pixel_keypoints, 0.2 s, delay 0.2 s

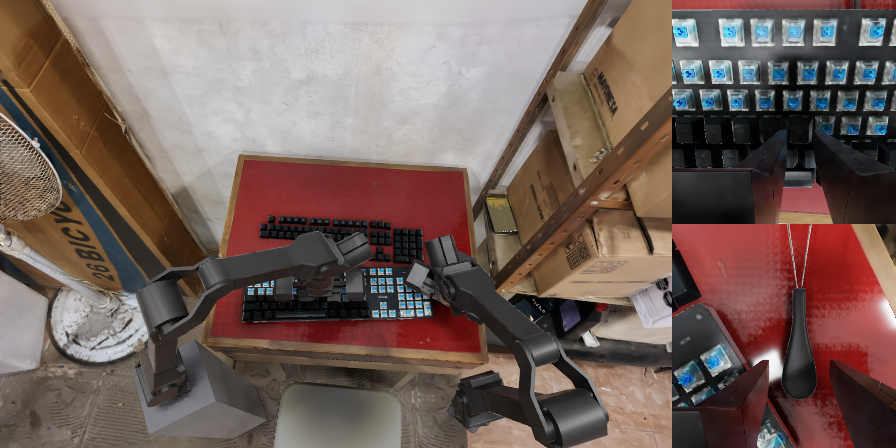R 249 158 946, 15 19 97, 87 45 -22, 38. L -35 158 919, -2 42 91, 100 -2 3, 16. Camera 933, 1 -47 -88

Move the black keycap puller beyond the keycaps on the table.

R612603511597597508617612510 L483582509492606508478606508
